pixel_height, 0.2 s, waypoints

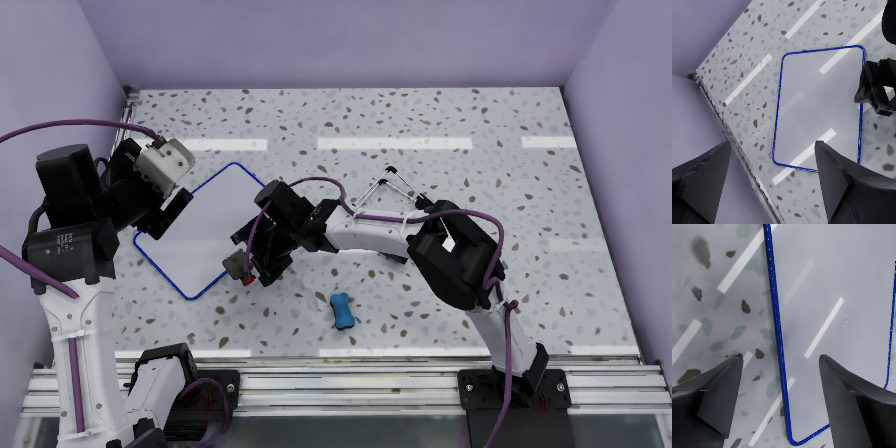R -167 916 446, -73 68 -6, -55 -52 65, 65. L -274 658 433, 31 51 80, 72 43 -55, 68. Camera 969, 0 87 49, 100 0 0

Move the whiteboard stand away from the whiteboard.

R256231121501520500499 L160188311500500500501
